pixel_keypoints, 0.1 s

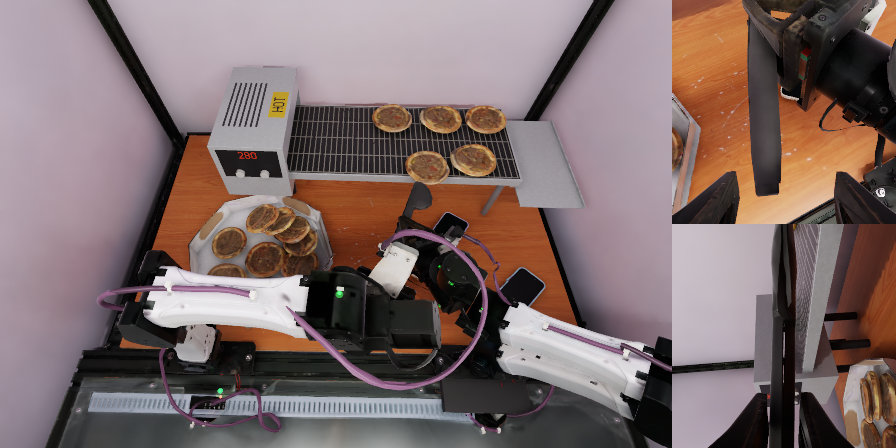R 141 -1 728, -38 -75 54, -1 59 81, 14. L 92 106 612, 34 -17 92, 89 38 -26, 48. Camera 851, -2 -52 -85

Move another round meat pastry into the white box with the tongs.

R598572502570495504568503489 L538617543567584539536566532
